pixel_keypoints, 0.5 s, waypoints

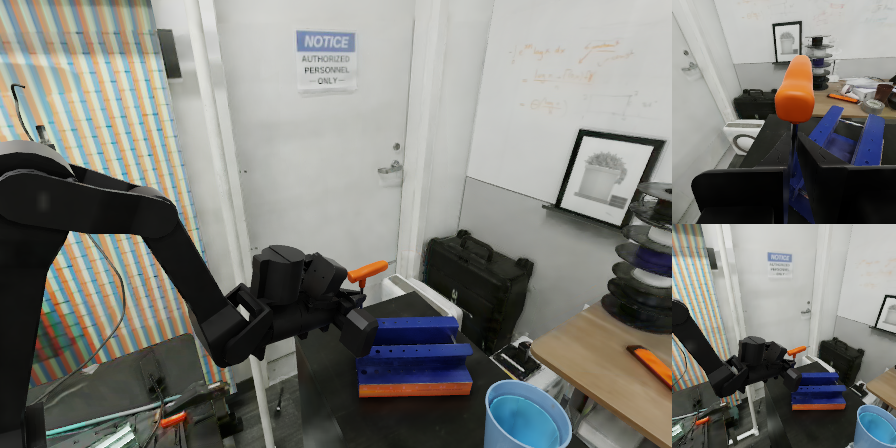R 40 128 576, 73 -4 68, 64 39 -67, 3. Camera 511, -2 -90 -43

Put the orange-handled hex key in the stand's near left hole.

R468638509519610505526618511
